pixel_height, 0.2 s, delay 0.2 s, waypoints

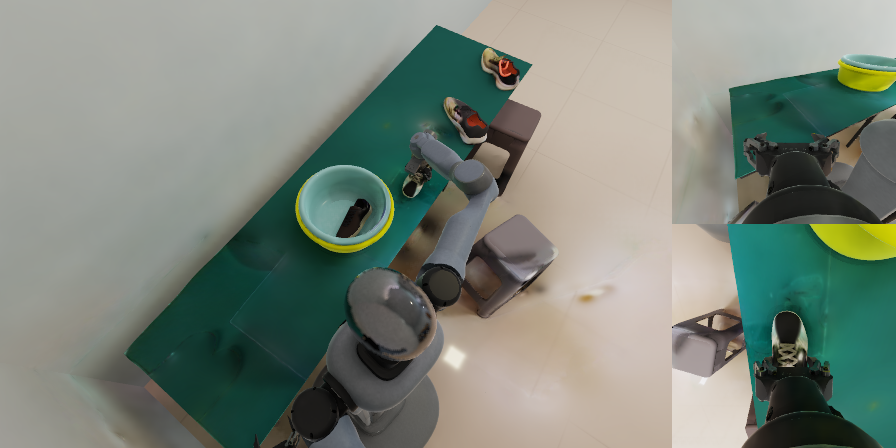R 370 1343 967, 15 97 20, -81 0 59, 78. L -195 1264 -12, -38 59 71, 88 1 47, 103. Camera 1388, 0 88 48, 100 0 0

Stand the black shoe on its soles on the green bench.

R418178042500500499465 L272425123500500500500
